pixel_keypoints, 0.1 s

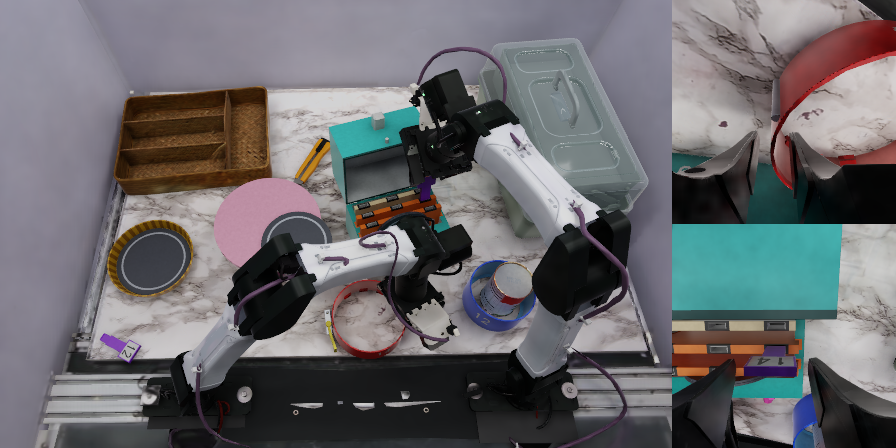R 177 -97 938, -16 5 98, 95 -25 17, 57. L 128 150 958, 9 64 77, -87 43 -25, 23. Camera 956, -1 -48 -88

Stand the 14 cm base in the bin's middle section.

R614410500582429504599423496 L564561500554621499573603501
